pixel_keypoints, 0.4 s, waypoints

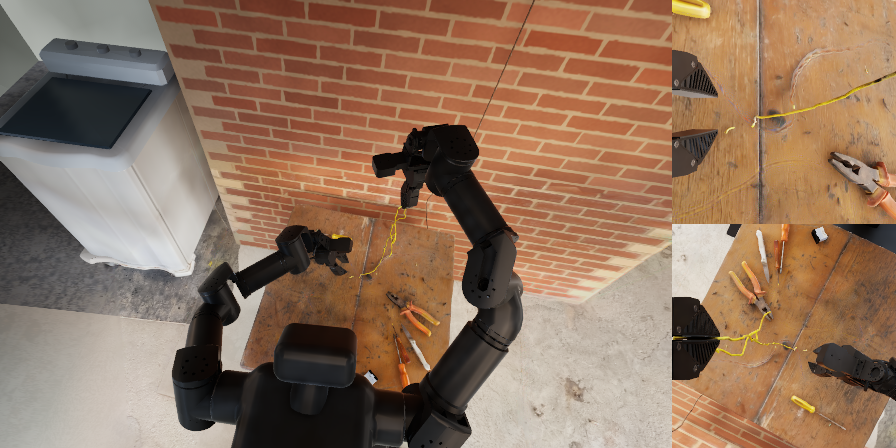R 198 -57 1050, -2 55 83, -25 -81 53, 2. L 29 159 1414, 43 41 81, -17 91 -37, 31. Camera 1323, 2 -56 -83

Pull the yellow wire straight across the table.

R579427501572472503570467498 L496546502509574501512550502
